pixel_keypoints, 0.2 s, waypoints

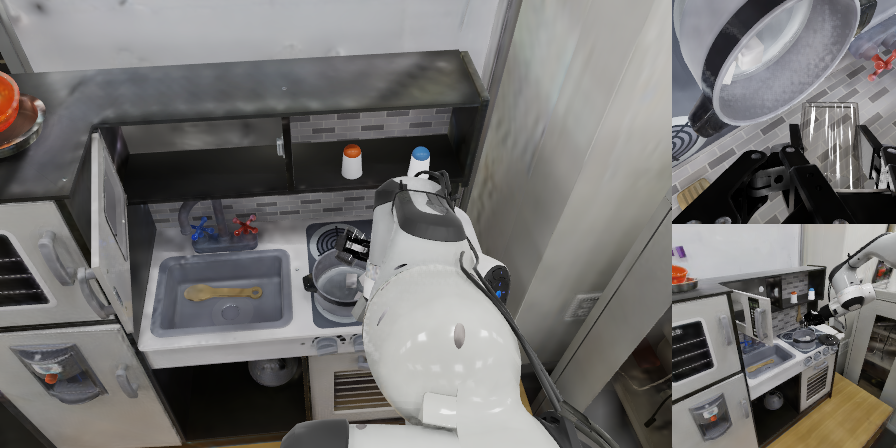R 26 41 970, -50 -12 86, -80 -32 -51, 43. Camera 858, 0 -67 -74

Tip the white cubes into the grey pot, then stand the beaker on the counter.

R582564495549535485538534507
